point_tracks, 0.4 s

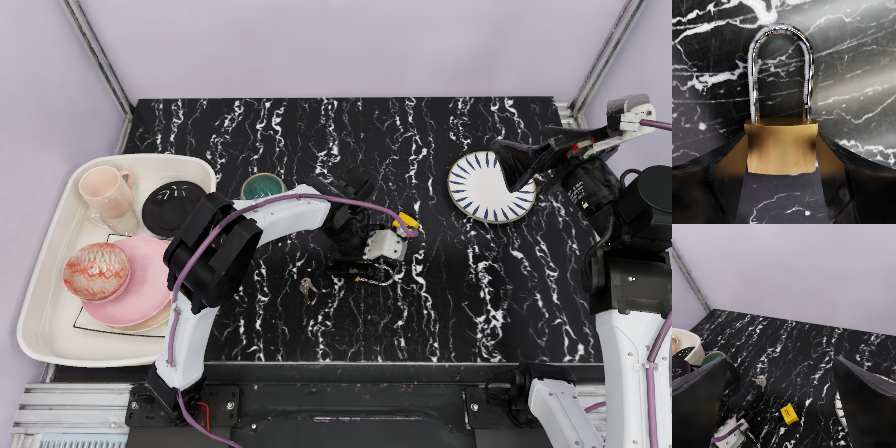R 266 -121 694, -42 -82 39, 89 -28 37, 87. L 42 88 1042, 48 58 66, -29 81 -50, 57. Camera 962, -2 -51 -86
0: (579.0, 207.1, 0.648)
1: (497.2, 146.3, 0.675)
2: (554.5, 129.7, 0.714)
10: (328.3, 233.6, 0.962)
11: (351.0, 282.1, 1.022)
12: (361.1, 250.7, 1.061)

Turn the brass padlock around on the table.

0: (579.0, 207.1, 0.648)
1: (497.3, 146.2, 0.675)
2: (554.5, 129.6, 0.714)
10: (328.3, 234.2, 0.964)
11: (353.6, 274.9, 1.033)
12: (358.9, 258.2, 1.053)
